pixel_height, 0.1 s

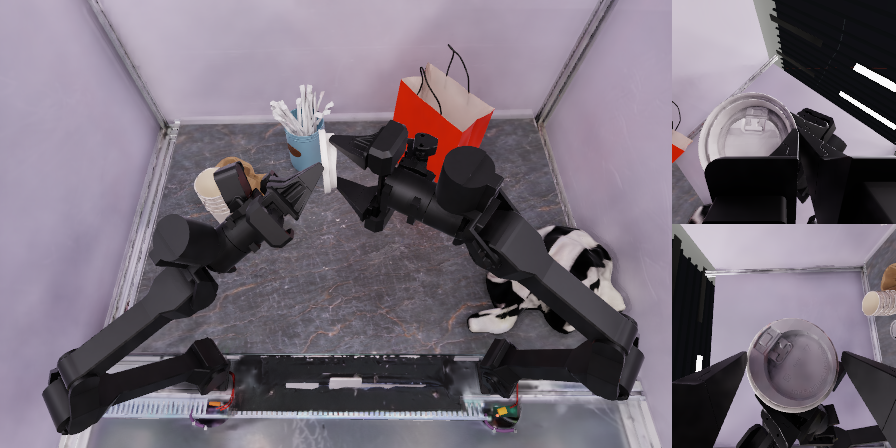R -14 479 367, -86 1 51, -1 100 -3, 86. L -44 451 332, 78 -42 46, 8 -66 -75, 0. Camera 971, -3 87 49, 100 4 0

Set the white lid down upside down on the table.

L316171520500500500500
